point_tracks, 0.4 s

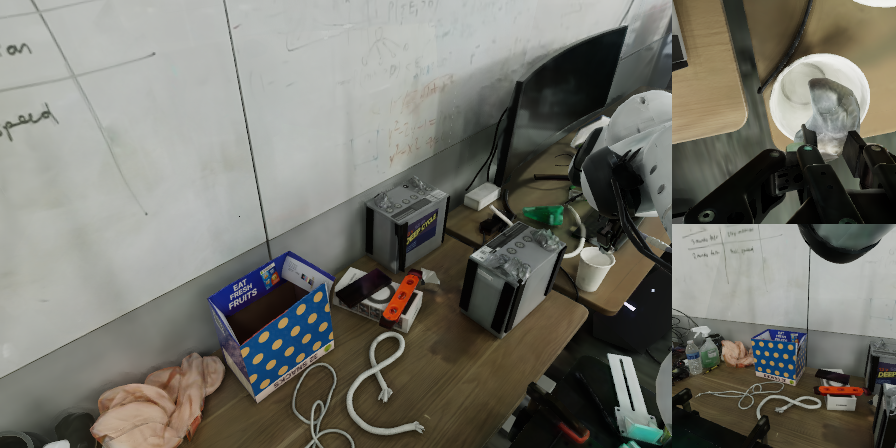R 733 60 1099, 10 76 64, 85 -41 34, 25. Camera 888, -4 -81 -59
0: (623.2, 211.6, 1.022)
1: (602.5, 249.7, 1.091)
2: (612.8, 242.7, 1.107)

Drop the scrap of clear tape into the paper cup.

0: (620.7, 217.4, 1.036)
1: (602.1, 251.8, 1.113)
2: (606.6, 248.6, 1.120)
